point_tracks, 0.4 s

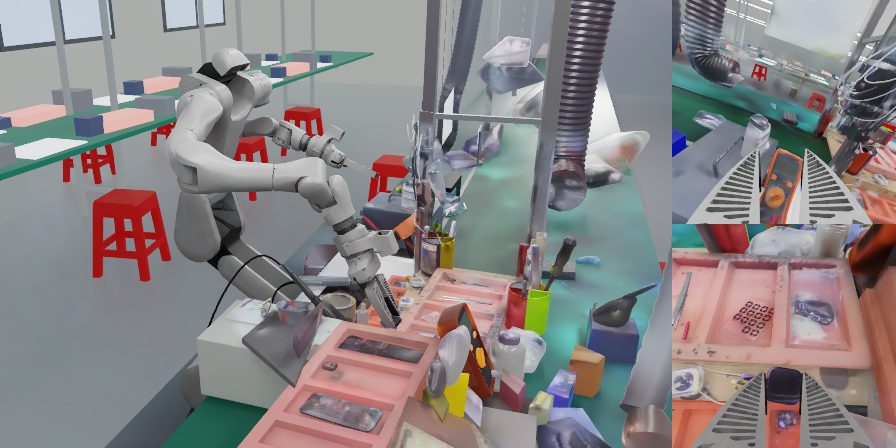R 134 223 1576, 45 88 15, -33 32 -89, 45. L 124 -170 2207, 89 43 -15, -19 4 -98, 55. Camera 859, 0 -94 -34
0: (369.7, 273.2, 1.557)
1: (394.9, 310.5, 1.604)
2: (388.1, 322.5, 1.547)
10: (340.9, 159.2, 2.225)
11: (371.1, 173.3, 2.170)
12: (374.0, 174.2, 2.244)

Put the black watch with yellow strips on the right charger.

0: (371.6, 274.7, 1.559)
1: (394.7, 313.2, 1.604)
2: (388.5, 323.8, 1.554)
10: (340.9, 159.2, 2.225)
11: (371.0, 173.3, 2.169)
12: (374.0, 174.2, 2.244)
